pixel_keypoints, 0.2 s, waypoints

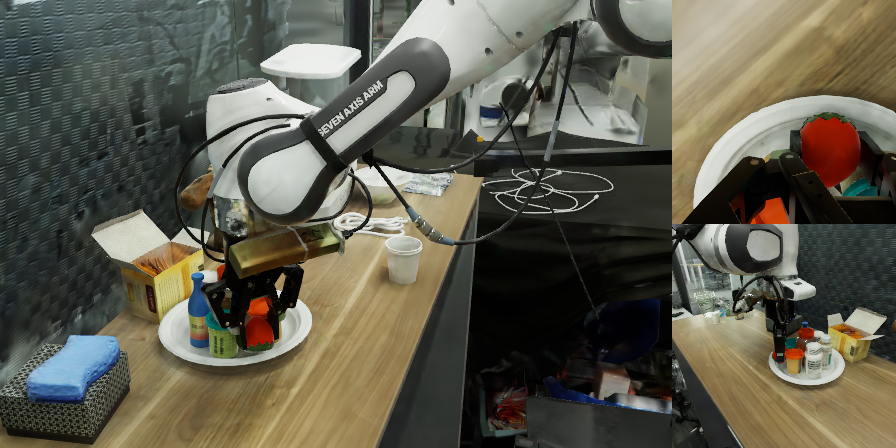R -107 152 979, 2 92 39, -86 22 -46, 40. Camera 569, 0 -92 -40

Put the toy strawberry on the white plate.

R418553503429667494415674513
